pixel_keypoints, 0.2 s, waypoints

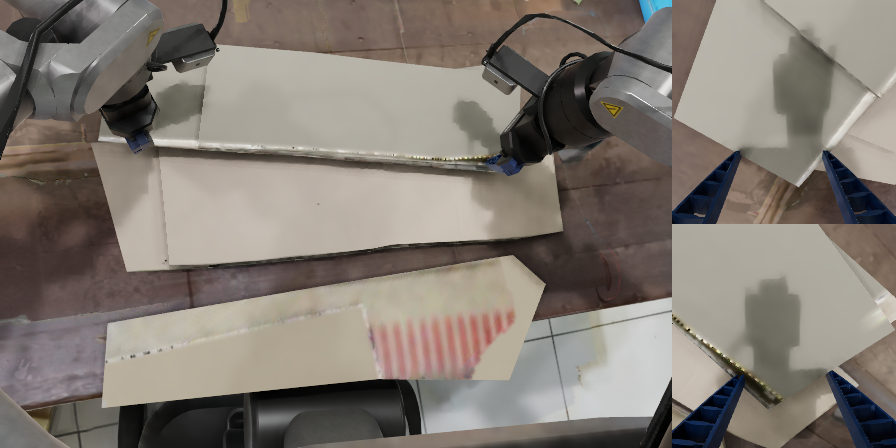R 236 -113 896, -25 10 96, 63 -74 24, 79. L -257 -135 782, -19 11 98, 50 86 0, 79. Camera 845, 23 -14 -96

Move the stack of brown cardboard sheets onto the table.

R716321496644394495681320495 L284270502320371502281269503
